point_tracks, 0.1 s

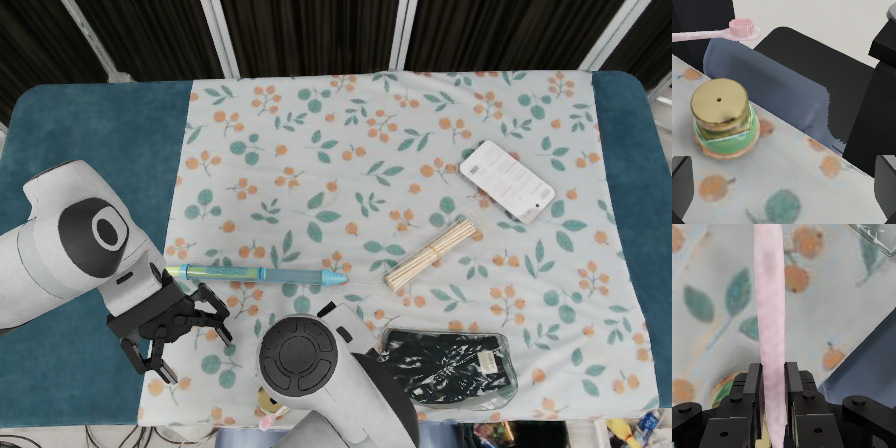R -35 233 714, -1 37 93, 66 70 -27, 11. L -202 202 709, 42 80 42, -81 54 -22, 85. Camera 863, 0 -37 -93
0: (309.2, 373.1, 0.602)
1: (306.4, 371.1, 0.718)
2: (319.7, 387.3, 0.710)
10: (153.6, 299.9, 0.659)
11: (169.3, 380.8, 0.697)
12: (230.8, 338.4, 0.720)

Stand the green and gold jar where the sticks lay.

0: (285.4, 380.0, 0.599)
1: (288.9, 380.0, 0.713)
2: (297.4, 390.6, 0.708)
10: (130.8, 303.2, 0.630)
11: (148.0, 381.7, 0.680)
12: (211.6, 338.2, 0.703)
